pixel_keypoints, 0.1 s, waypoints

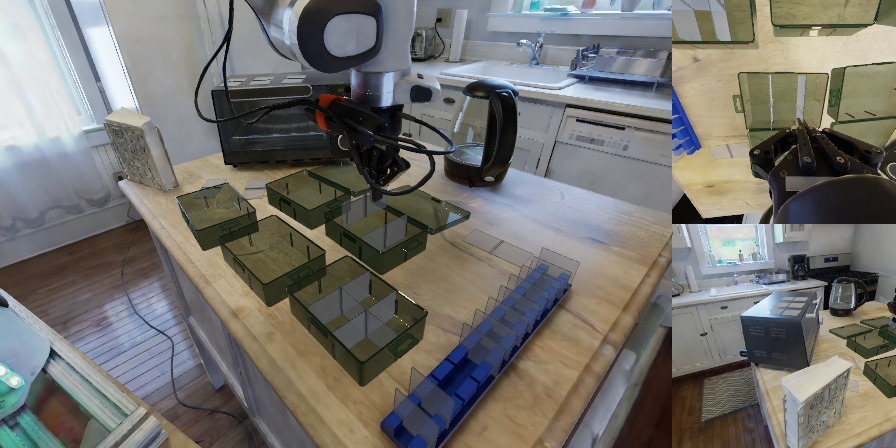R 73 -56 635, 5 80 60, -62 -45 65, 2. Camera 384, -4 -84 -54

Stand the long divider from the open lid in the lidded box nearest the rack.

R540360498542457500536452494
